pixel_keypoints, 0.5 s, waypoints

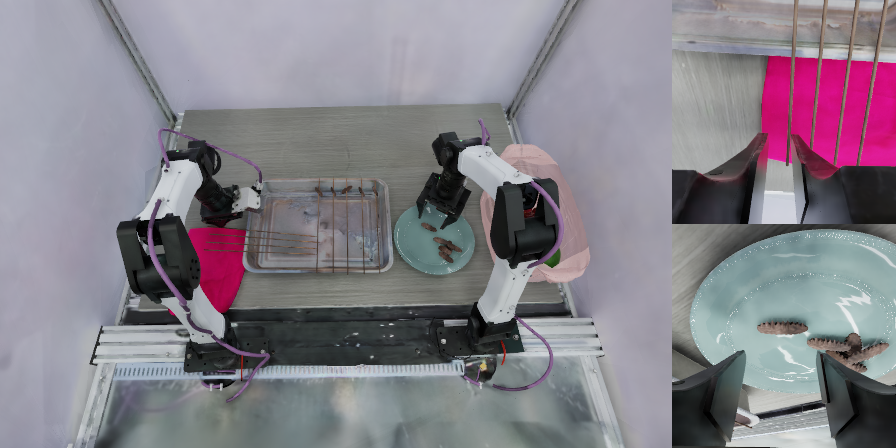R 266 -17 1007, 2 46 89, 86 45 -25, 60. L -295 -10 968, 24 43 87, 5 89 -46, 17. Camera 941, -1 -47 -88

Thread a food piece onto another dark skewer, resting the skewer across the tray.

R607456500584482499609500501 L363462498389509493391486497
